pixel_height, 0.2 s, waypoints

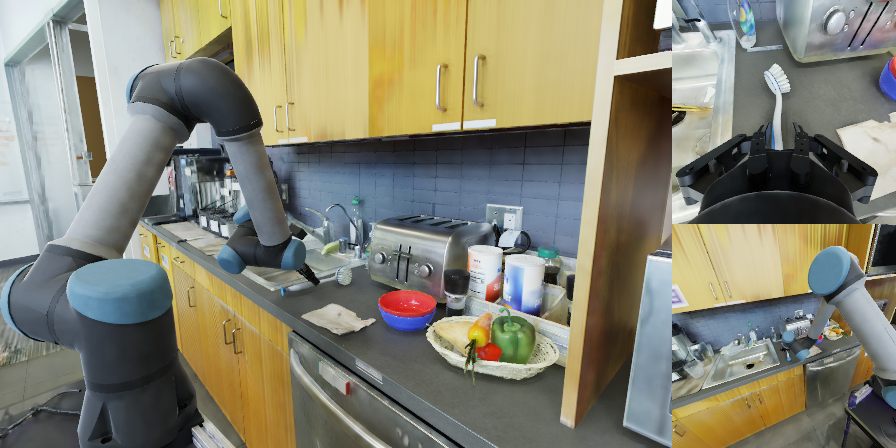R -85 370 1032, 57 77 29, 47 -1 -88, 36. Camera 416, 0 19 98, 100 2 0

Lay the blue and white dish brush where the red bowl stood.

R309271072500500500514
